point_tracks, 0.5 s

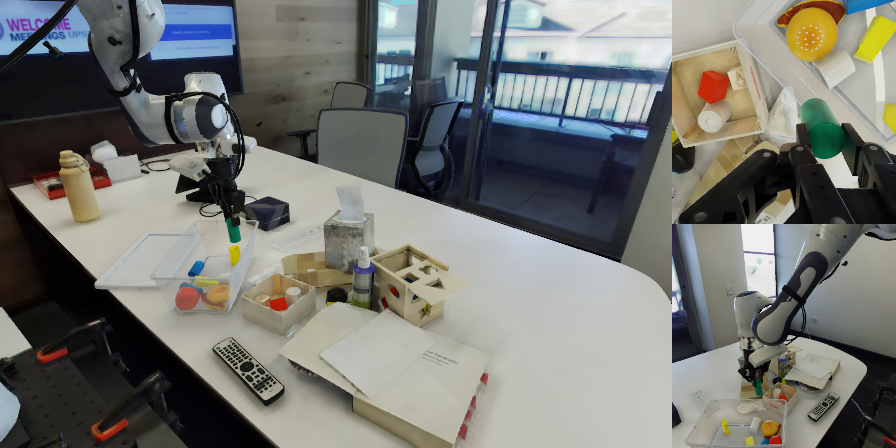R -258 -10 1025, 7 90 43, -68 -27 68, 29. Camera 649, -1 -90 -43
0: (223.0, 174.0, 0.974)
1: (237.3, 222.5, 1.009)
2: (227.3, 217.4, 1.042)

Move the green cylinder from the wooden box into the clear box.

0: (211.7, 169.2, 1.042)
1: (220.7, 214.1, 1.084)
2: (217.4, 212.0, 1.098)
